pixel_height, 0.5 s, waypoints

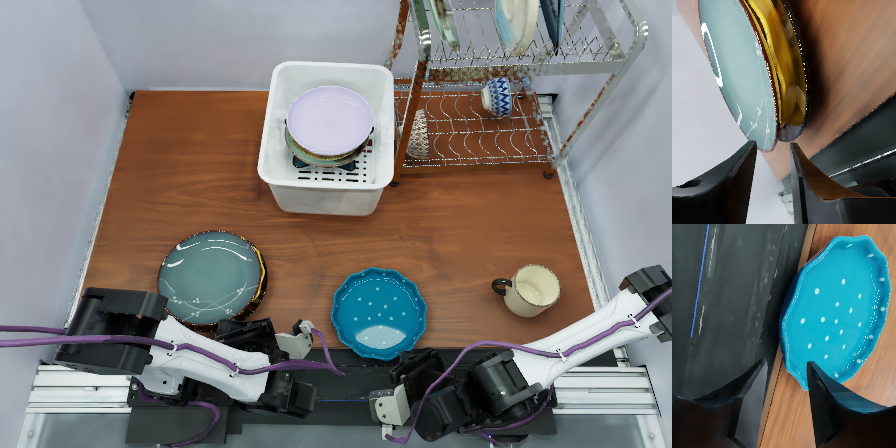R 135 902 191, -59 72 37, -24 -59 77, 34. L -196 890 255, -22 58 78, 23 81 -54, 28. Camera 971, 1 88 48, 100 -1 0

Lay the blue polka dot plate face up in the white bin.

R404363068504500500499 L228319065502500498499
